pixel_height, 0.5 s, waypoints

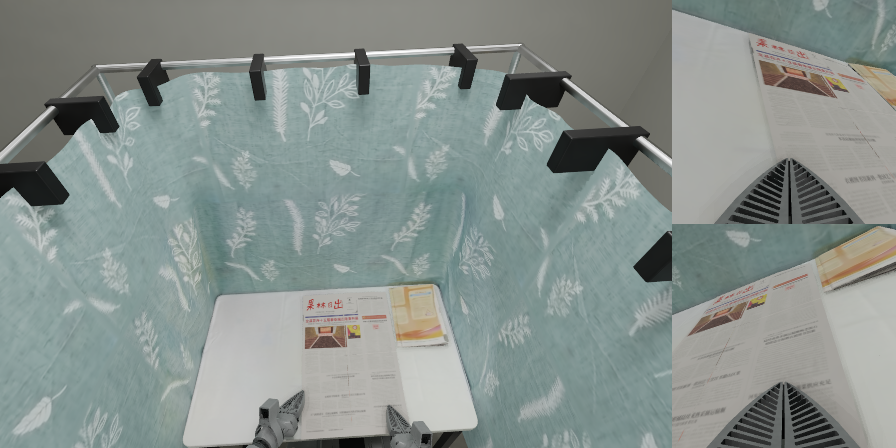R 150 1274 372, -28 49 83, 93 36 10, 0. L -149 1274 423, 38 52 77, 91 -36 -21, 0. Camera 1291, -2 71 70, 100 2 0

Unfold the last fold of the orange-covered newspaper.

R388415014499500500500 L301397010498500501500
